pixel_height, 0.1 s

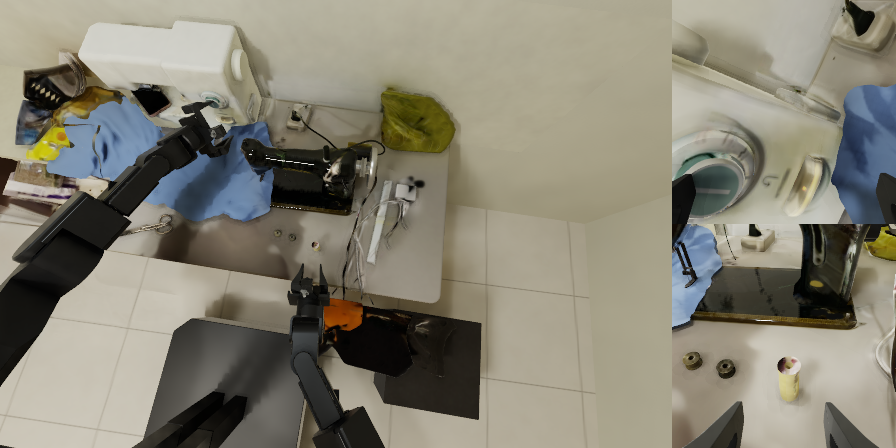R -65 799 101, 2 34 94, 100 1 -3, 43. L -325 736 504, 43 42 80, 34 75 -57, 99. Camera 891, 0 96 27, 100 0 0

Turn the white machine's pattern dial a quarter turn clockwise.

R312269091500500500501 L219119159501500500501
